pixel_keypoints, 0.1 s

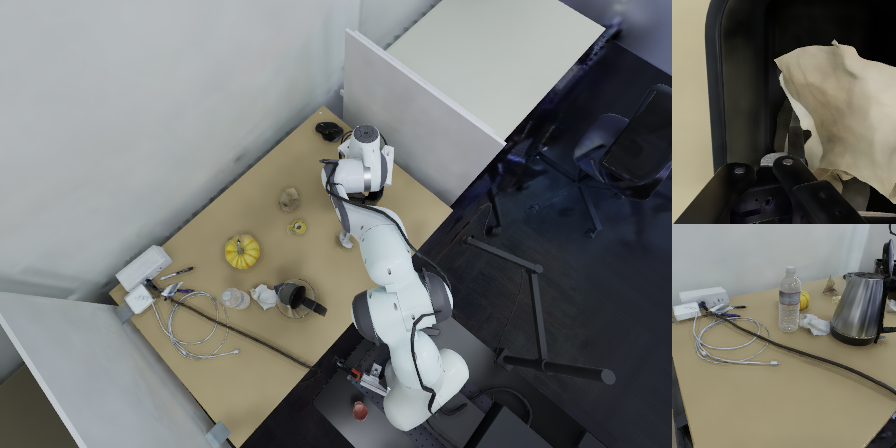R 83 -141 1247, 1 31 95, -13 94 -31, 56. Camera 1300, -1 -30 -95

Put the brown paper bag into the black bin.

R524422515522436508521450518
